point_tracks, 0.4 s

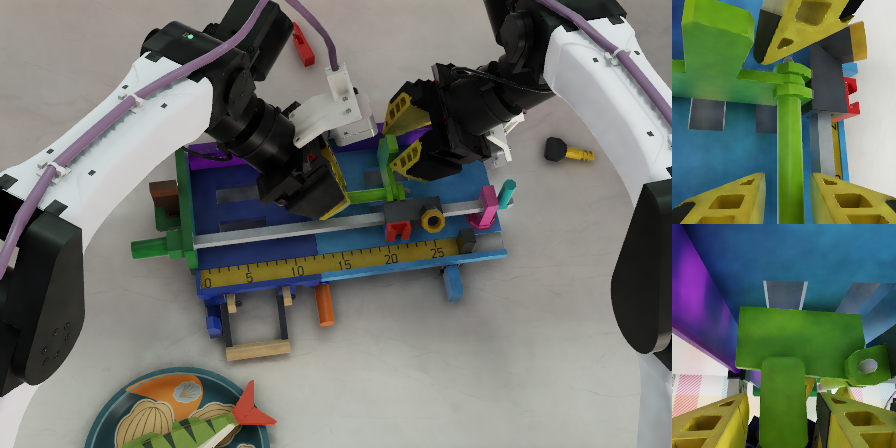R 64 -80 865, -72 36 59, 17 92 -36, 33. L 1 -31 861, 66 48 58, 15 67 -73, 22. Camera 859, 4 -41 -91
0: (494.1, 93.7, 0.794)
1: (392.9, 123.9, 0.875)
2: (402.9, 169.5, 0.856)
10: (253.6, 130.8, 0.792)
11: (340.5, 207.0, 0.846)
12: (334.2, 180.8, 0.877)

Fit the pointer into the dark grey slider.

0: (515.1, 78.8, 0.775)
1: (409.5, 110.9, 0.855)
2: (420.2, 157.7, 0.836)
10: (237.5, 113.1, 0.775)
11: (327.5, 192.1, 0.828)
12: (321.7, 166.5, 0.859)
